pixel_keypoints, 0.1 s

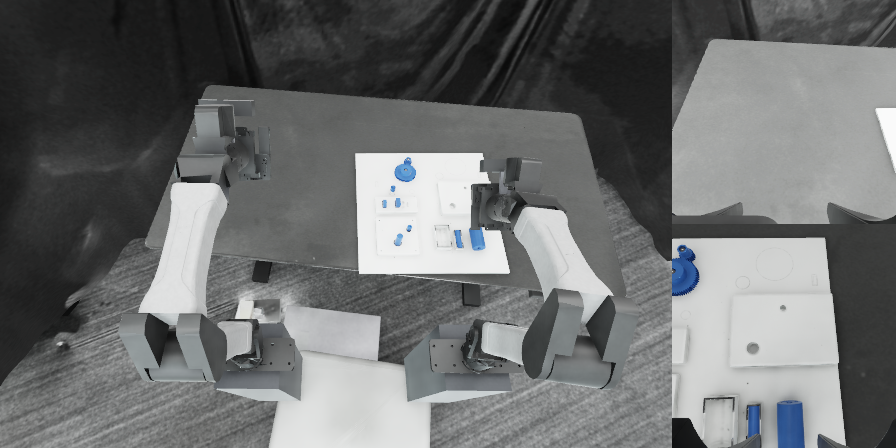R 350 1 879, 6 -8 99, 100 0 -6, 49. L -188 -118 791, 2 -35 94, 100 3 -1, 74. Camera 871, -1 -47 -88

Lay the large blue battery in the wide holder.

R669511509634508507661507509 L396438500435418500388416500
